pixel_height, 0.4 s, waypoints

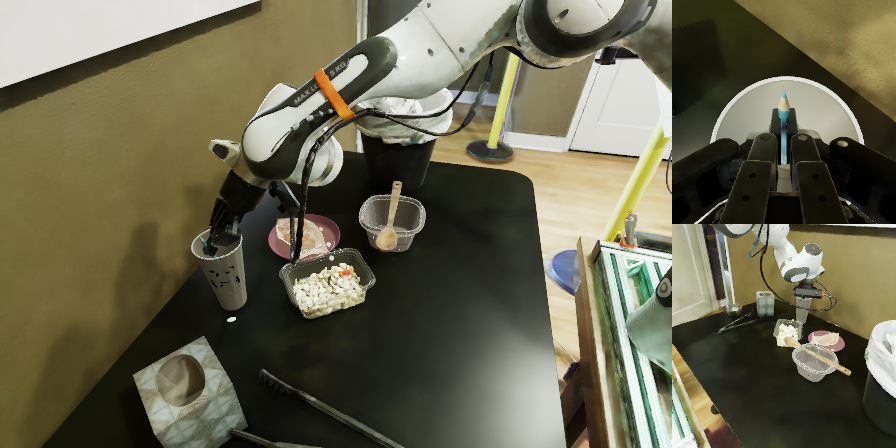R -263 490 573, -56 79 -24, -37 2 93, 6. Camera 654, -2 61 79, 100 4 0

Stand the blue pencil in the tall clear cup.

R210249160501501504494
